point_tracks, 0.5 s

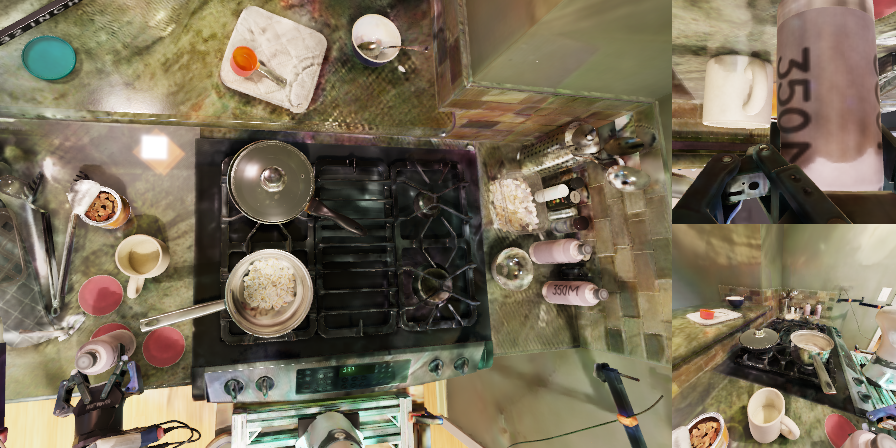R -459 253 708, -30 -77 56, -95 21 -22, 65. Camera 929, 23 -13 -96
0: (98.9, 417.9, 0.641)
1: (126.2, 346.4, 0.718)
2: (78.9, 359.0, 0.699)

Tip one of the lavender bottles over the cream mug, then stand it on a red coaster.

0: (89.5, 415.7, 0.643)
1: (106.4, 347.6, 0.716)
2: (80.7, 354.3, 0.705)
